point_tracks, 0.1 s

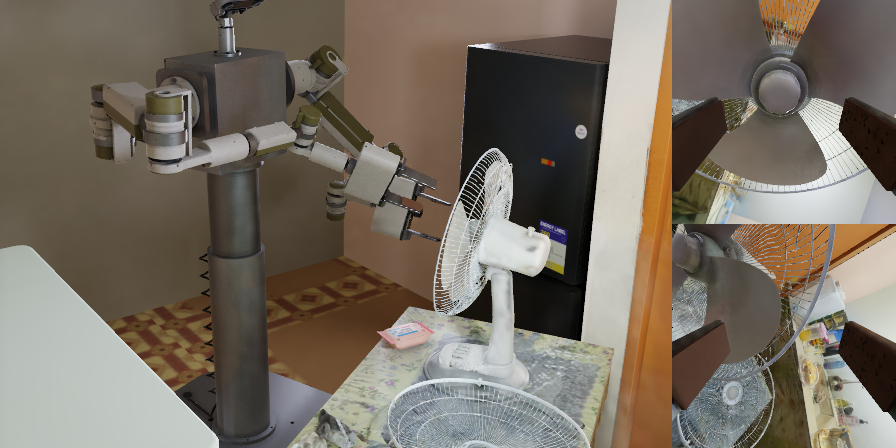R 194 -64 1719, 93 37 5, 26 -55 -79, 83. L 258 -6 1925, 86 30 -42, 27 -95 -14, 84. Camera 1042, 0 -94 -34
0: (373.3, 175.2, 1.713)
1: (415.2, 208.4, 1.760)
2: (431.7, 181.5, 1.678)
10: (396.9, 207.4, 1.976)
11: (445.8, 201.4, 1.918)
12: (433.9, 241.3, 1.932)

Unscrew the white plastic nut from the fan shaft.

0: (391.6, 165.3, 1.724)
1: (437.1, 191.4, 1.773)
2: (450.5, 159.8, 1.695)
10: (397.0, 207.4, 1.976)
11: (445.8, 201.4, 1.918)
12: (433.9, 241.3, 1.932)
